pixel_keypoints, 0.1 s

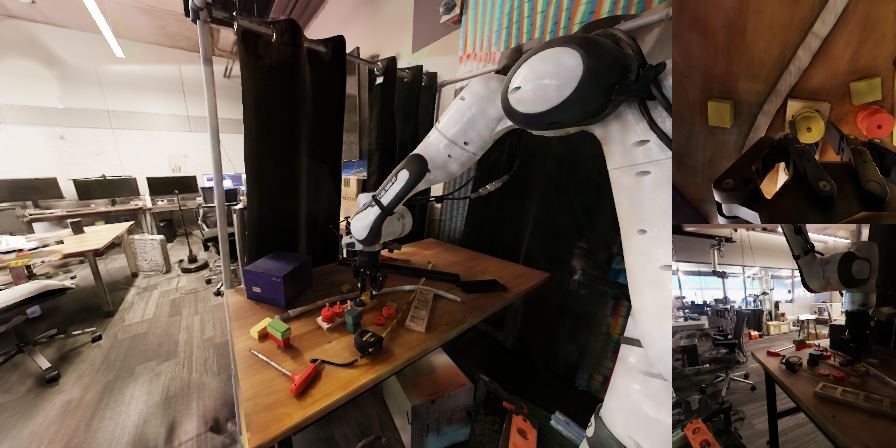R 108 236 765, 3 97 24, 66 17 -73, 36. Camera 457, -3 -97 -24

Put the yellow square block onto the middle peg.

R532550495529597478534601512
